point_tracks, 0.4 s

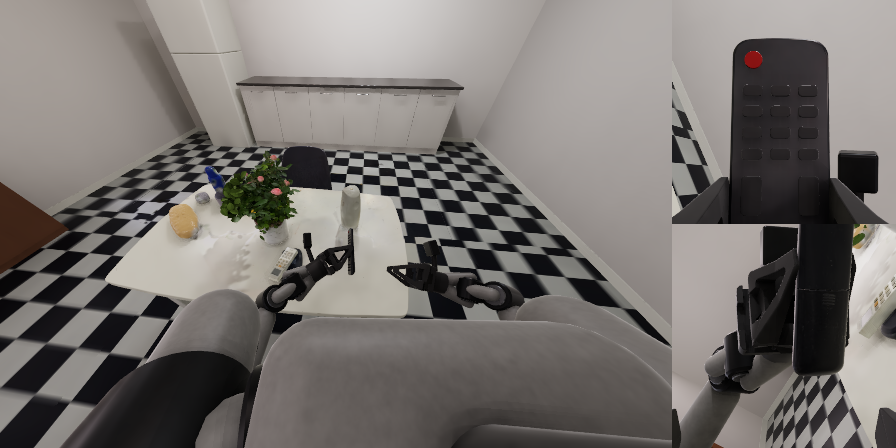R 163 129 528, -96 -25 11, 5 24 97, 72. L 35 78 576, 82 -49 29, 18 -26 -95, 37. Base. Camera 637, 0 -70 -71
0: (437.5, 282.0, 0.515)
1: (398.5, 269.9, 0.483)
2: (390.1, 269.8, 0.573)
10: (314.1, 271.7, 0.541)
11: (349.9, 248.2, 0.549)
12: (345.4, 250.6, 0.603)
base: (0.000, 0.000, 0.000)

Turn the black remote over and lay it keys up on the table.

0: (442.5, 283.8, 0.515)
1: (403.7, 271.8, 0.483)
2: (394.6, 271.6, 0.572)
10: (310.7, 264.1, 0.549)
11: (345.5, 248.7, 0.595)
12: (342.7, 249.3, 0.613)
